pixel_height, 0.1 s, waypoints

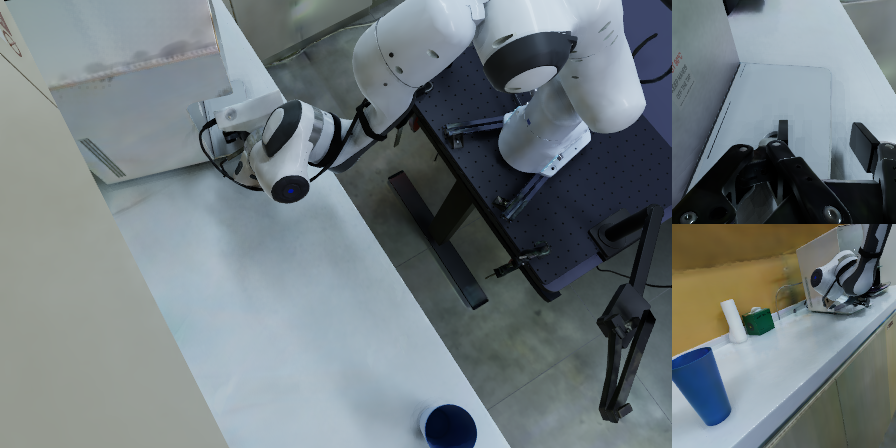R -201 1052 577, -36 55 75, 92 7 39, 54. Camera 1082, 0 96 29, 100 0 0

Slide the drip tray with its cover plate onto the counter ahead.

R243113024500500501499
